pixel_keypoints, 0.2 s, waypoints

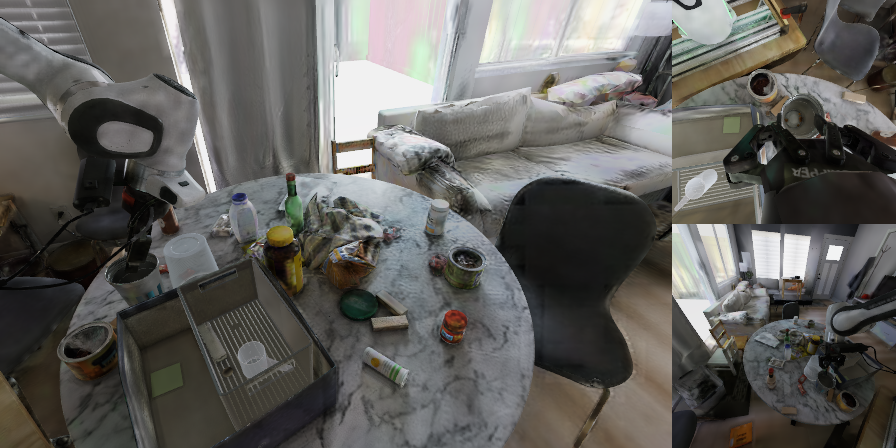R -397 67 638, -44 82 37, -44 -55 71, 61. Camera 584, 0 -81 -59

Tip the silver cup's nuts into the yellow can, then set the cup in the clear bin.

R309470512293568501295528510
